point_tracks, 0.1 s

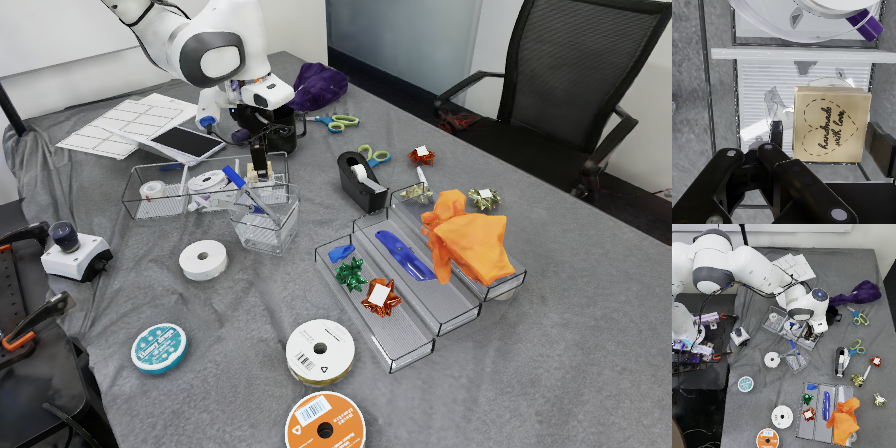R -158 -118 941, 3 75 66, -14 -65 75, 65. Camera 572, -3 -75 -66
0: (254.7, 119.3, 0.862)
1: (263.5, 180.9, 0.909)
2: (262.8, 159.3, 0.973)

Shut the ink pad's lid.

0: (248.3, 95.7, 0.831)
1: (256.2, 160.9, 0.878)
2: (258.0, 139.7, 0.942)
